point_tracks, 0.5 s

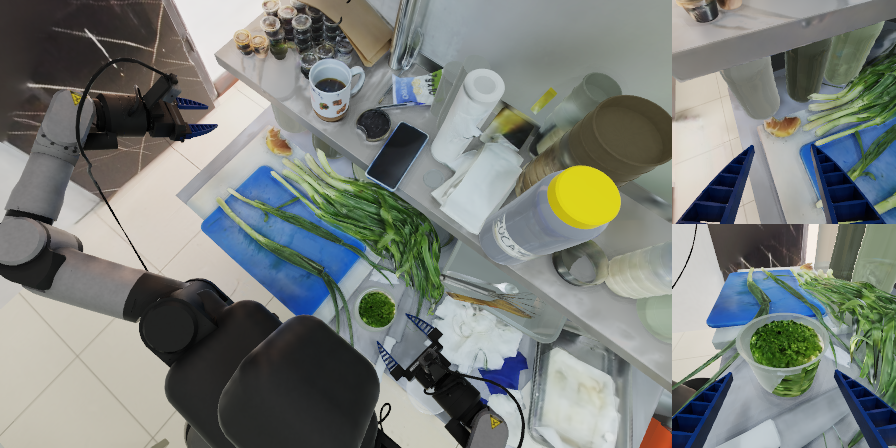R 157 285 889, -63 -59 50, 75 -63 20, 102. L -322 -266 840, 70 -20 68, 48 84 -25, 57. Camera 1014, 0 -31 -95
0: (430.0, 368.4, 0.829)
1: (378.5, 347.7, 0.876)
2: (411.4, 316.0, 0.901)
10: (156.1, 116.9, 0.758)
11: (213.3, 129.5, 0.830)
12: (201.4, 106.2, 0.850)

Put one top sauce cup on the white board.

0: (430.0, 368.3, 0.828)
1: (378.3, 347.8, 0.876)
2: (411.4, 315.9, 0.901)
10: (160.7, 56.0, 0.702)
11: (222.3, 63.1, 0.766)
12: (205.2, 41.6, 0.783)
